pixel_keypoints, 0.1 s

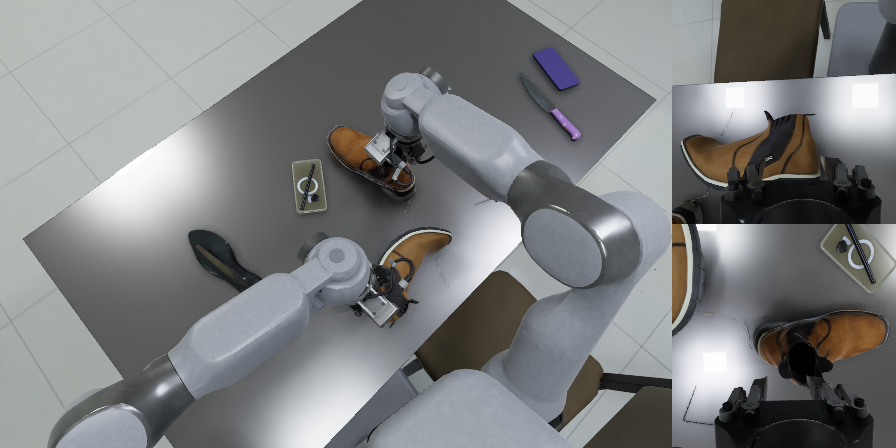R 150 -158 1022, 10 11 99, -72 -68 15, 44. L 87 146 932, 29 27 92, -68 74 0, 63. Camera 1104, 0 -39 -92

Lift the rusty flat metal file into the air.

R568372500575408500557383499 L529594501529627500554586500
